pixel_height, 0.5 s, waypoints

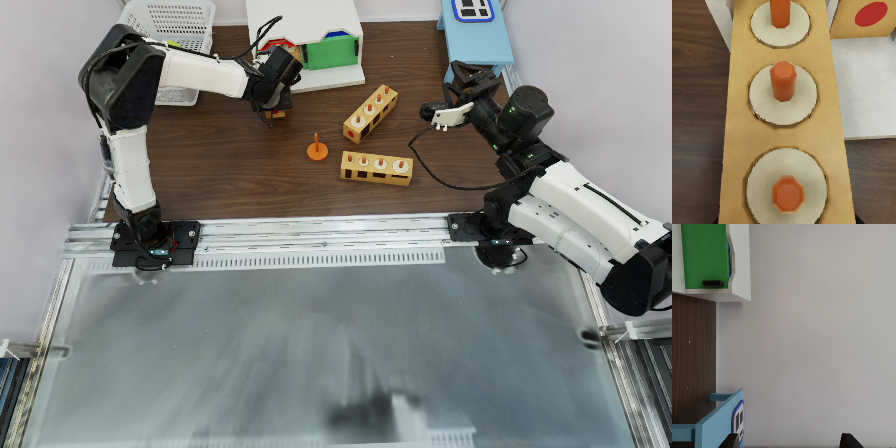R 242 514 549, -44 0 90, 0 -100 1, 50. L -177 697 672, -12 73 67, 99 2 15, 52. Camera 746, 0 92 39, 100 0 0

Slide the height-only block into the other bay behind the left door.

R453077232500500500500 L273093040500499500459
